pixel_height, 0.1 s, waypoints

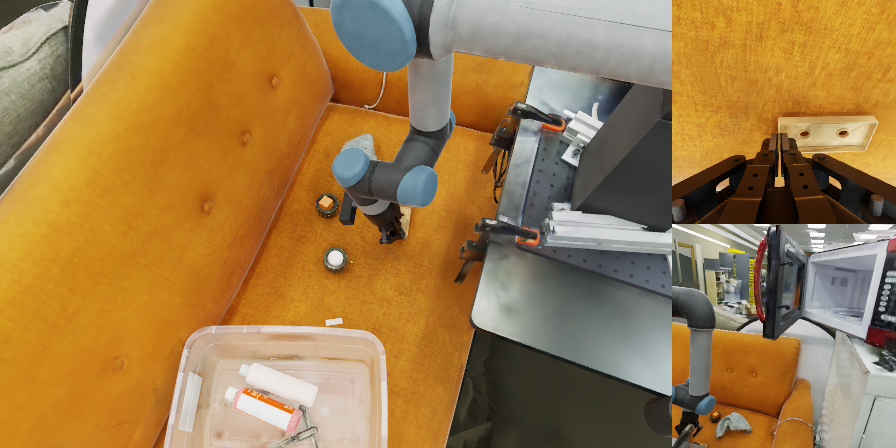R 149 1066 497, 42 90 -8, 18 0 98, 2. Camera 1102, 0 90 44, 100 0 0

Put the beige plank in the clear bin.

R399229057500500500498
